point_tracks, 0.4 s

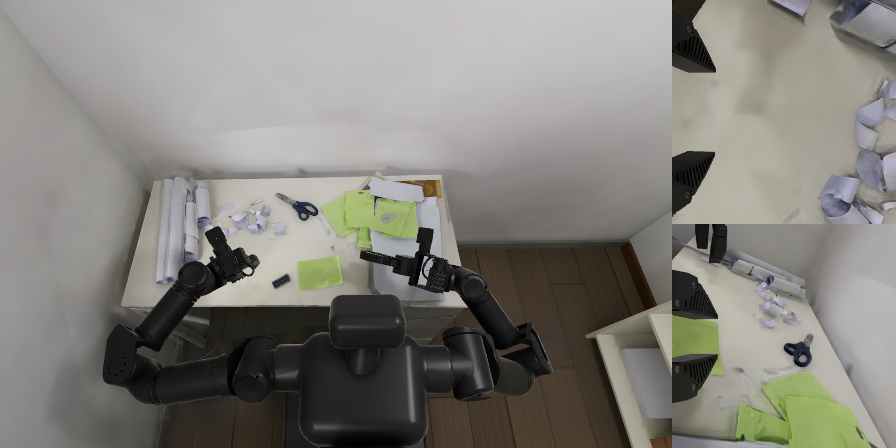R 100 100 1238, -77 -16 62, 61 10 78, 34. L -316 160 1282, -9 32 94, 86 -45 23, 75. Camera 1278, -2 -48 -88
0: (398.9, 263.4, 1.163)
1: (362.0, 254.7, 1.217)
2: (371.3, 255.3, 1.259)
10: (236.1, 263.9, 1.168)
11: (254.7, 265.1, 1.293)
12: (228.8, 278.7, 1.271)

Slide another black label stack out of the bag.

0: (399.0, 263.4, 1.163)
1: (362.0, 254.7, 1.216)
2: (371.4, 255.3, 1.259)
10: (235.2, 263.4, 1.168)
11: (253.9, 264.5, 1.292)
12: (228.0, 278.3, 1.270)
